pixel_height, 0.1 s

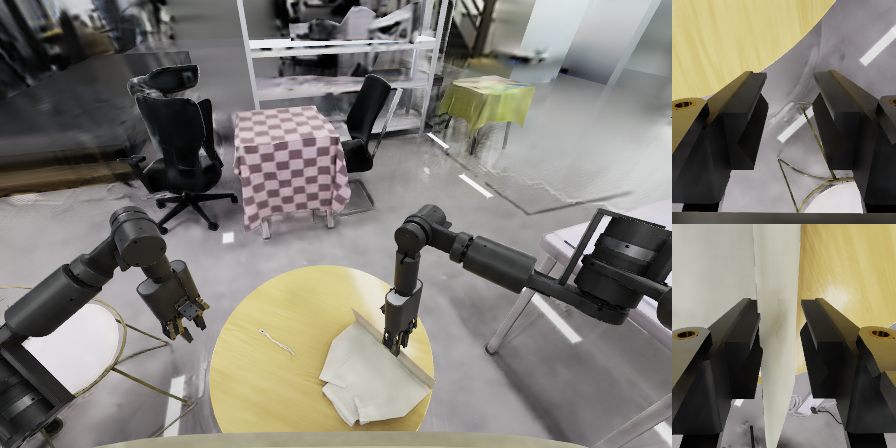R 156 700 376, 6 100 -8, 73 1 68, 20. L -351 649 389, 0 100 1, -51 1 -86, 26. Base. Camera 787, 0 63 78, 100 0 0

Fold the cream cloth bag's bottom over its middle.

R400343092501500499480 L194330138500500500502 B500500500
